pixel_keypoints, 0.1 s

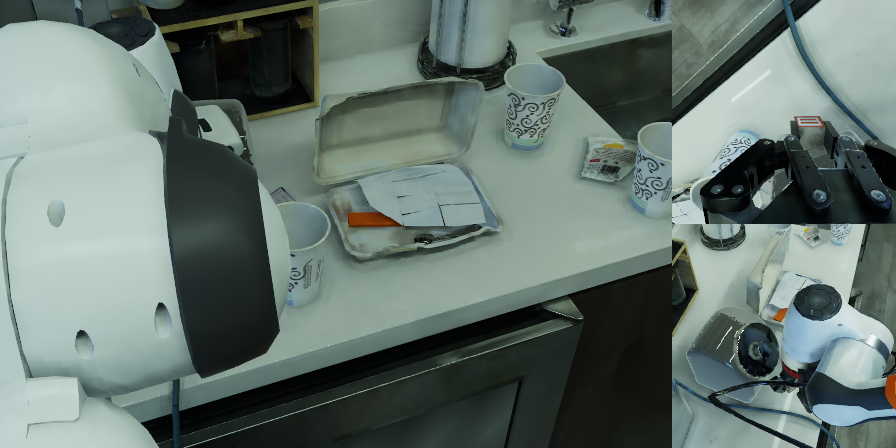R -173 50 1055, 5 63 78, -95 -20 22, 29. Camera 859, 0 -74 -68

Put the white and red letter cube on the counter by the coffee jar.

R345499533370596533356590527
